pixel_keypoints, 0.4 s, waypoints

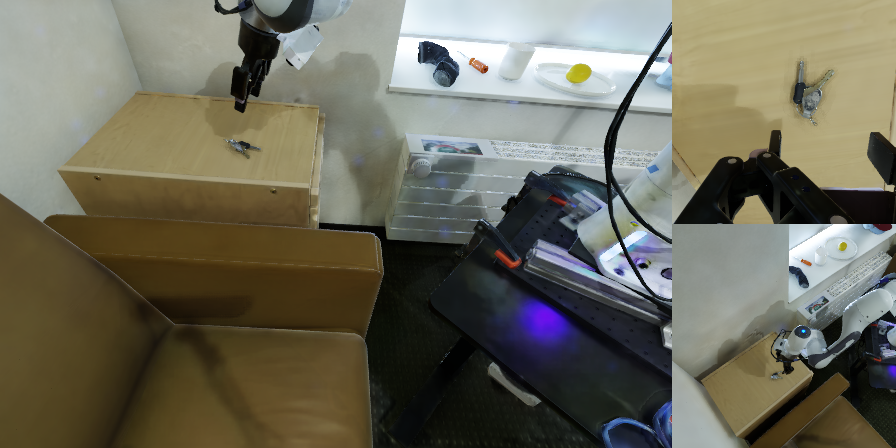R -191 -267 705, -37 57 73, -24 70 -67, 66. Camera 449, 7 -68 -73

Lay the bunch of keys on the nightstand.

R425234491423302496405330489
